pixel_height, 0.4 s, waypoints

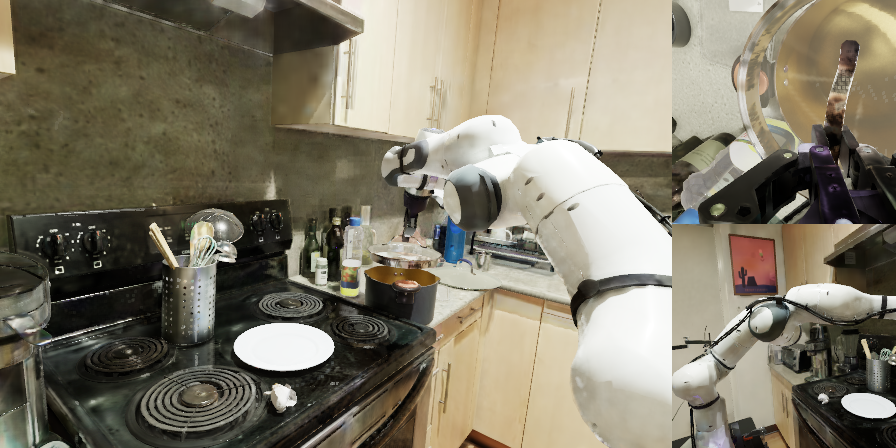R 229 229 1188, -6 91 41, -11 41 -91, 14. Camera 441, 1 17 99, 100 -6 0

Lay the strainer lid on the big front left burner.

R383238231500500500486
